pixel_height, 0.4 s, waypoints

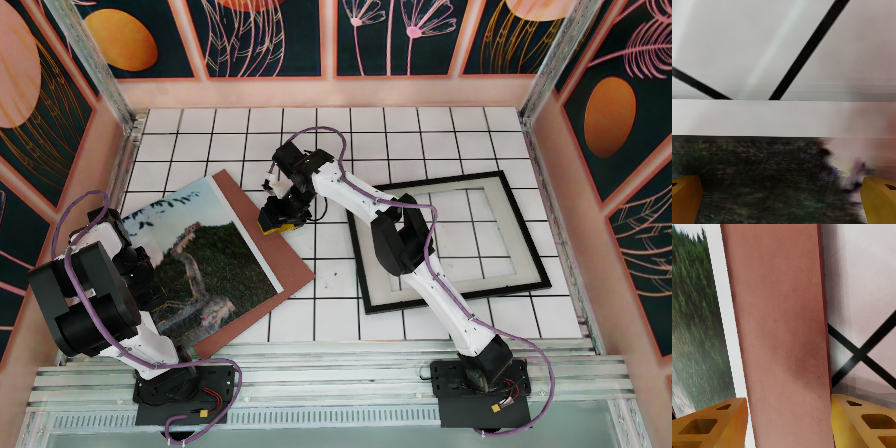R -150 919 513, -56 79 -25, 67 61 41, 40. L -422 931 370, 1 100 0, -56 0 83, 78. Camera 948, 0 87 50, 100 0 0

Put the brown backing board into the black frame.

R267229063480492528499 L154293008495501497502
